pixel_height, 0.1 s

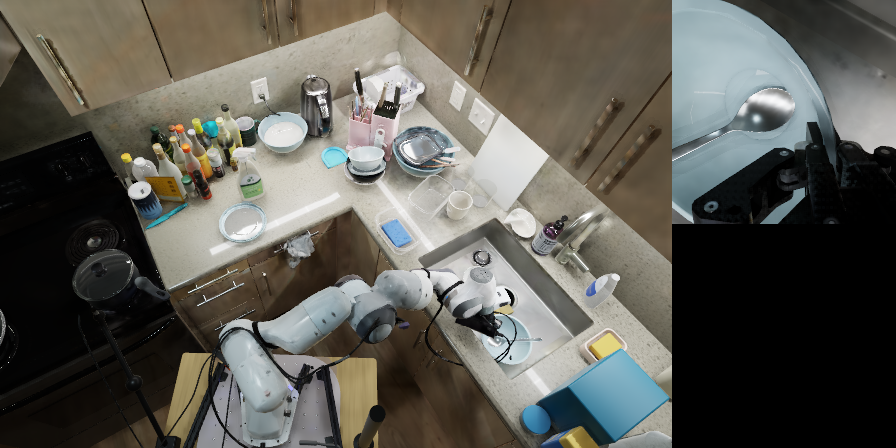R 560 1545 563, 27 95 -18, -80 32 51, 7. Camera 1604, 1 83 55, 100 -1 0

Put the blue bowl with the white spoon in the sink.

R483329057500500501493
